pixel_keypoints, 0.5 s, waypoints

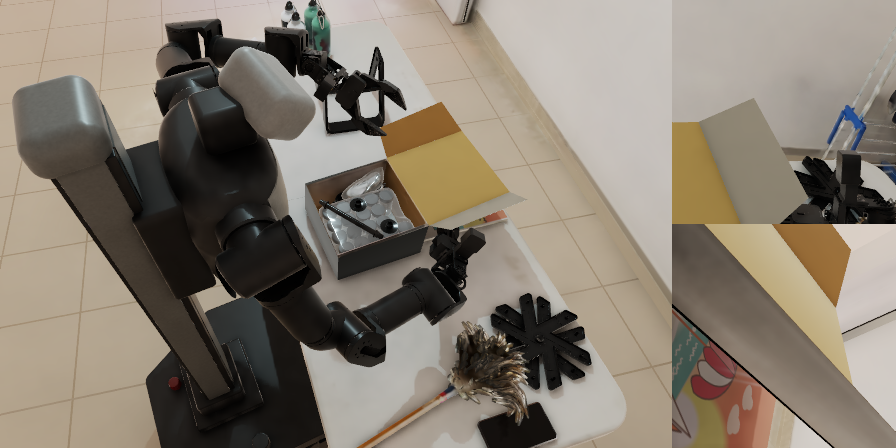R 323 -13 1416, 19 -61 77, 87 47 16, 0. L 152 -255 1241, 81 58 11, -53 65 54, 80. Camera 1242, 0 -59 -81

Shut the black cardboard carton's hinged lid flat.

R616523465611473461615479464 L522306500548371500572327500
